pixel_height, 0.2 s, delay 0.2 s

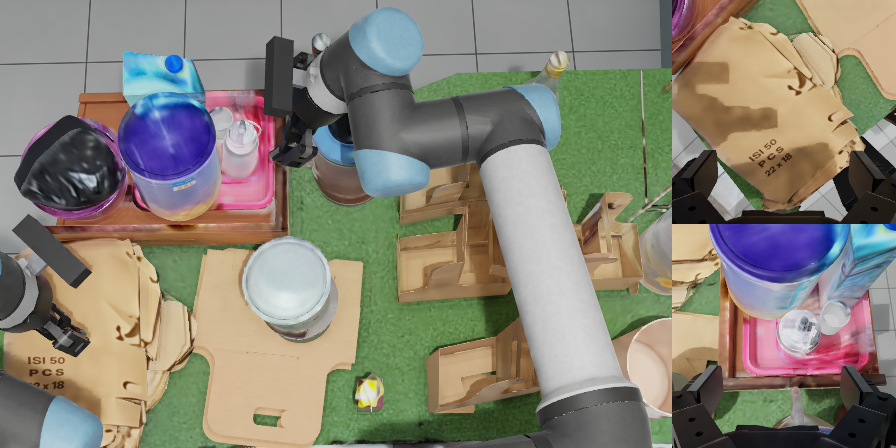R -77 1061 433, -47 88 2, 1 -2 100, 76. L -353 1035 172, 1 100 3, 74 2 -67, 85. Camera 1351, 0 96 27, 100 0 0

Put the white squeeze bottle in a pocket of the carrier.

R272120285503506510499 L053313316
